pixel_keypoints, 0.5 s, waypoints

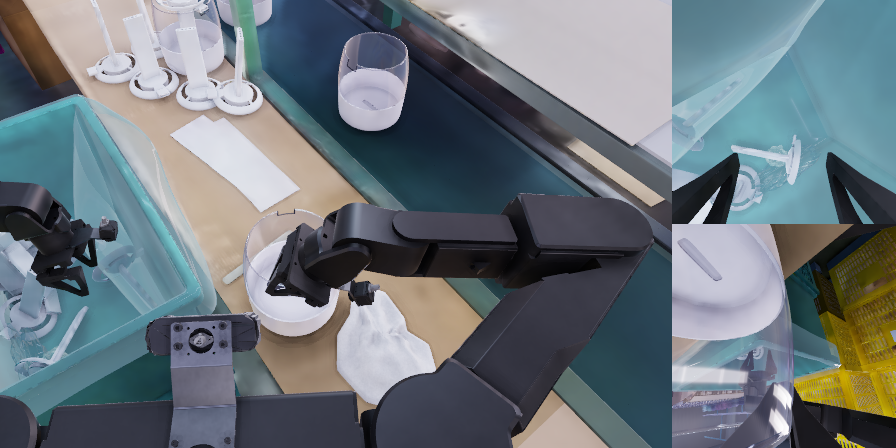R -87 90 694, -67 45 60, -11 73 -67, 8. L -452 95 883, 20 70 68, 14 67 -73, 68. Camera 778, 3 -60 -80

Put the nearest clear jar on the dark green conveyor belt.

R493554508442579520434631490 L210499556252580564239557533
